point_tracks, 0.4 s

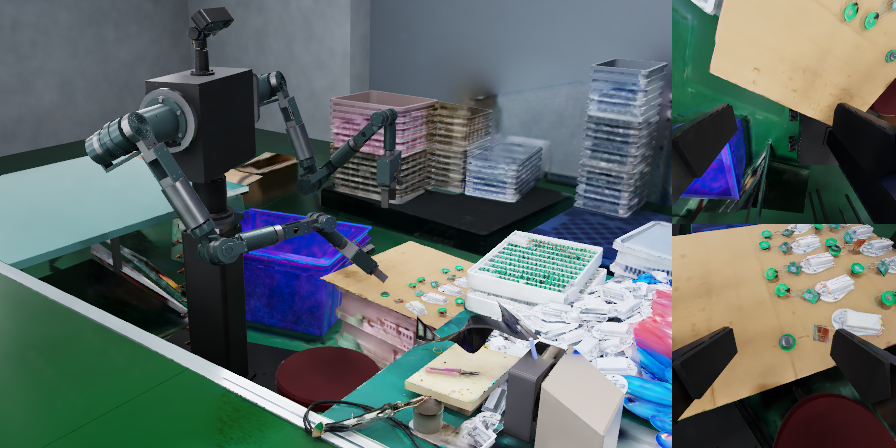R 120 144 2118, 64 55 54, 44 31 -84, 79. L 176 -80 2348, 1 95 32, -33 31 -89, 80. Camera 801, 0 -94 -34
0: (350.6, 251.0, 2.053)
1: (368.0, 265.9, 2.160)
2: (384.0, 278.2, 2.076)
10: (389.3, 165.0, 2.309)
11: (384.7, 204.2, 2.304)
12: (392.6, 195.9, 2.393)

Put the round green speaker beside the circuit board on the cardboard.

done
